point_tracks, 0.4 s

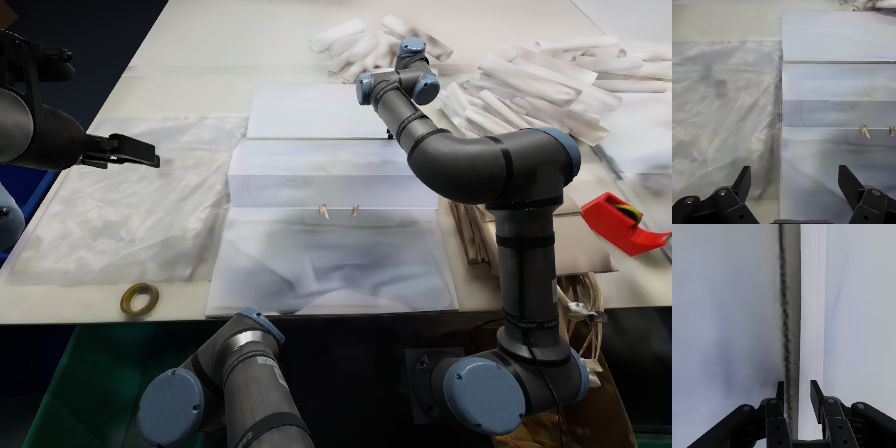R 214 -357 975, -1 47 88, -1 -88 47, 30. L -350 -106 423, 0 -2 100, 100 -1 0, 87. Camera 751, 1 -47 -88
0: (396.9, 106.9, 0.869)
1: (390.7, 138.3, 0.963)
2: (389.3, 129.4, 0.986)
10: (52.1, 140.3, 0.303)
11: (163.7, 162.1, 0.423)
12: (101.3, 162.8, 0.423)

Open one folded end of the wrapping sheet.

0: (396.8, 108.5, 0.874)
1: (390.6, 139.6, 0.968)
2: (389.3, 130.7, 0.992)
